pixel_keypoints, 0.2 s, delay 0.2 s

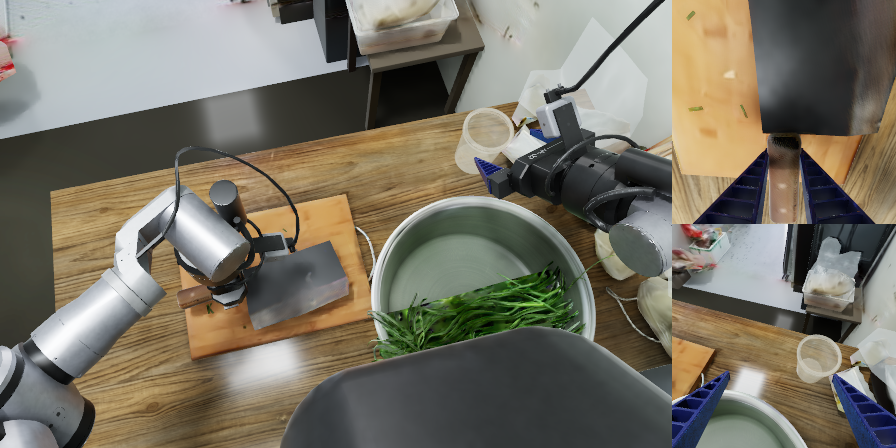R 266 -121 744, -38 -47 80, 88 -44 16, 103. L -187 107 859, 0 34 94, 32 89 -32, 31. Camera 922, 0 -34 -94

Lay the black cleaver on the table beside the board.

L376565496395599502392583491
